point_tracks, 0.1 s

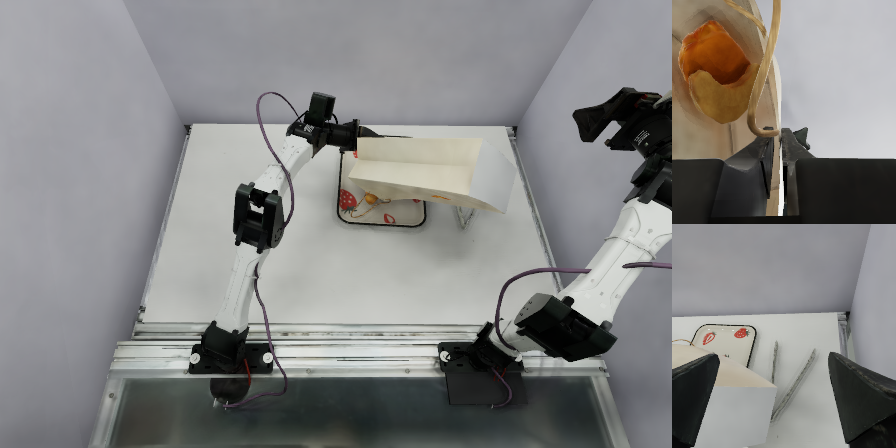R 489 -203 679, -11 -79 60, 98 0 17, 87. L 122 -217 975, 93 7 35, 13 -98 -13, 3. Camera 963, 1 -50 -87
0: (641.5, 158.4, 0.607)
1: (576.6, 112.2, 0.670)
2: (626.8, 115.2, 0.688)
10: (340.2, 134.3, 0.932)
11: (383.0, 137.0, 0.973)
12: (381.8, 146.0, 0.976)

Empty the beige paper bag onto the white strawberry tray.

0: (641.5, 158.4, 0.606)
1: (576.6, 112.2, 0.670)
2: (626.8, 115.2, 0.688)
10: (329.9, 134.1, 0.945)
11: (374.5, 138.6, 0.973)
12: (373.4, 146.2, 0.974)
